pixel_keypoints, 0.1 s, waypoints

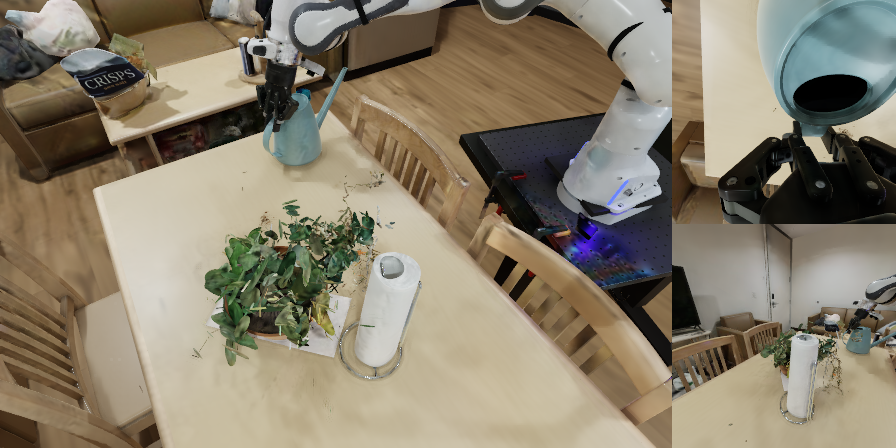R -170 -263 1116, -23 82 52, 75 50 -44, 29. Camera 816, -1 -65 -76

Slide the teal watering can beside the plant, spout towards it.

R443268477433336472438340484
